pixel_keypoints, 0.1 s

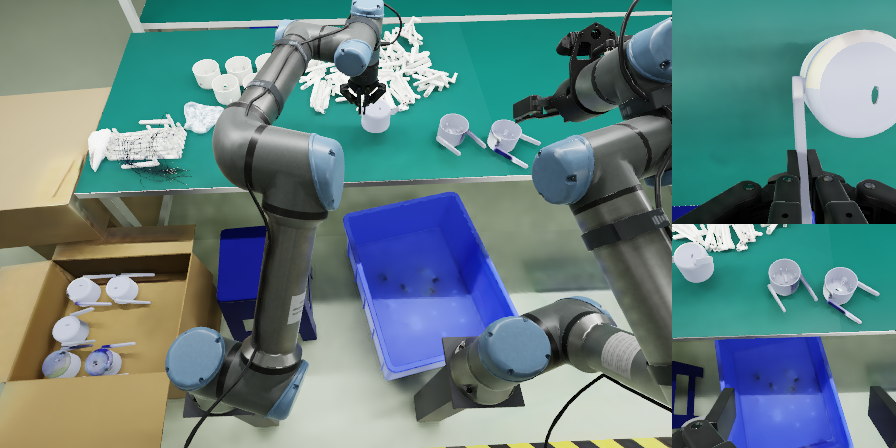R 394 -204 783, -1 0 100, 100 -2 1, 87. L 76 -335 1189, 1 52 85, 100 -1 0, 7. Camera 1005, -1 -52 -86

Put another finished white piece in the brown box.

R740314500674343500733341500 L477269487482321489476322487
